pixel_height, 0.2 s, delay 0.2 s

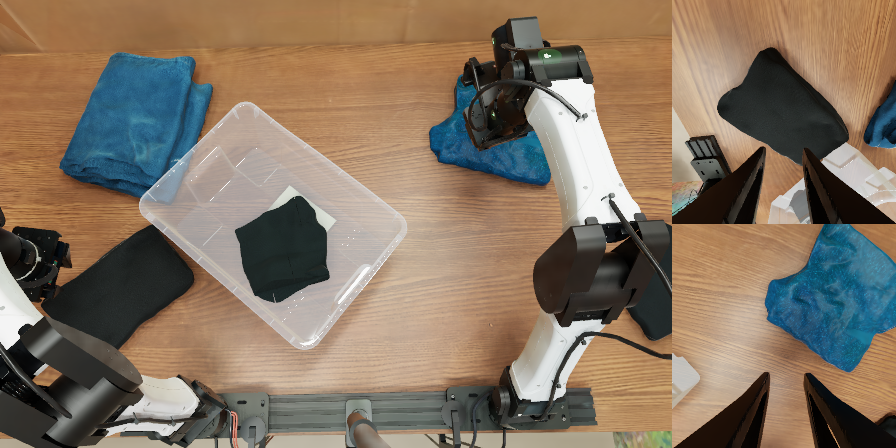R 250 733 414, -1 98 19, 95 -5 31, 31. L -433 742 172, 0 100 1, 11 -1 99, 35. Camera 898, 0 94 33, 100 0 0

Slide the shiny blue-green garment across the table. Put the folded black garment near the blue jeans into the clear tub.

R509127138495477494501 L065281141498482498499
